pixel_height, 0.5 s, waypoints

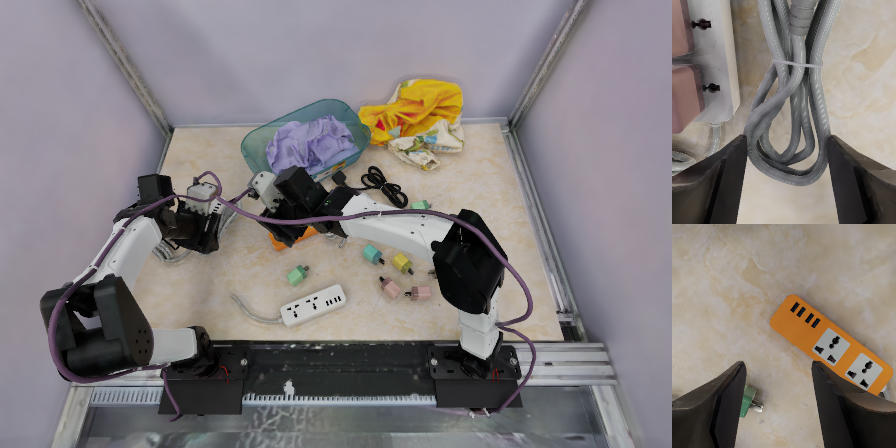R -152 718 398, -67 68 31, 42 1 91, 51. L -357 775 394, 18 88 44, 93 0 -38, 57. Camera 857, -3 87 49, 100 3 0

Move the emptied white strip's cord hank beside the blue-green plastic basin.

R282228140500500500501 L226191075508431500460
